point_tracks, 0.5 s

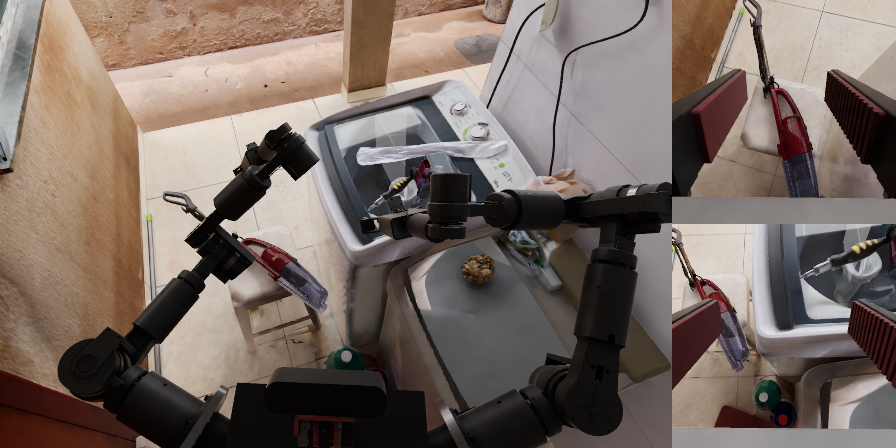R 116 -16 991, -18 -8 98, 96 -22 16, 84. L -241 -146 1144, -35 10 93, 83 -42 36, 56. Camera 1014, 0 -57 -82
0: (398.4, 221.1, 0.873)
1: (362.6, 222.1, 0.983)
2: (402.0, 213.2, 0.999)
10: (259.5, 163.1, 1.032)
11: (264.2, 168.4, 1.158)
12: (240.4, 178.3, 1.131)

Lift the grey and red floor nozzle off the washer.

0: (412.0, 203.2, 0.857)
1: (375.1, 204.7, 0.969)
2: (416.2, 197.7, 0.982)
10: (260.7, 150.6, 0.978)
11: (265.9, 157.3, 1.104)
12: (240.5, 167.3, 1.077)
